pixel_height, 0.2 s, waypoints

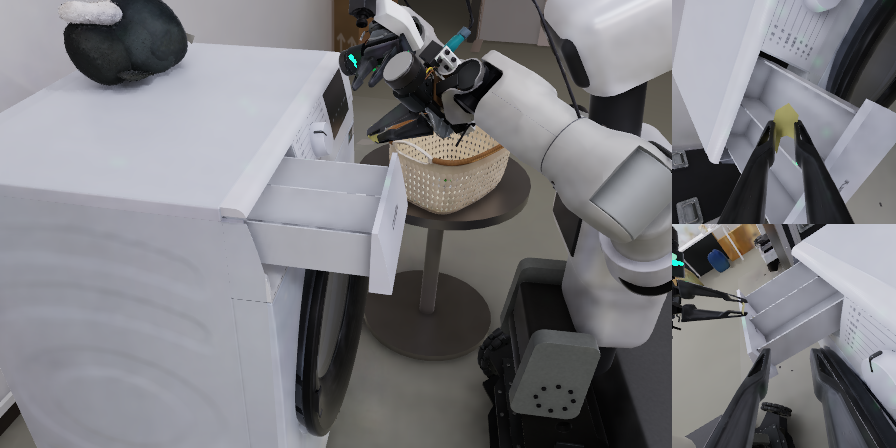R 36 285 799, -43 26 -87, -78 38 50, 27. L 56 303 663, -73 56 39, 67 68 30, 14. Camera 1190, 0 56 83, 100 0 0

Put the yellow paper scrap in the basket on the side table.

R368099897487487485501 L381132887500500500496
